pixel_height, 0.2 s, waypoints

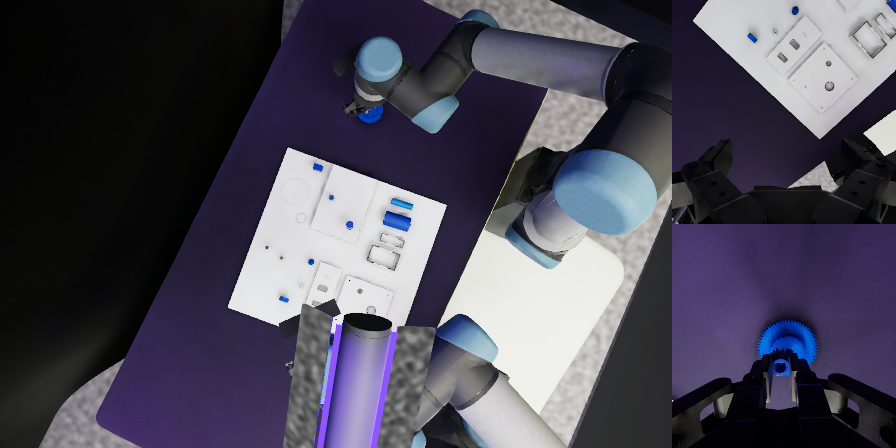R 72 1275 365, -1 100 0, 82 0 57, 14. L -9 1037 -132, 2 100 -3, 91 0 41, 85. Camera 1343, 0 100 8, 100 0 0

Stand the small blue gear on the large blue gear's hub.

R371103067500500500486 L330350306
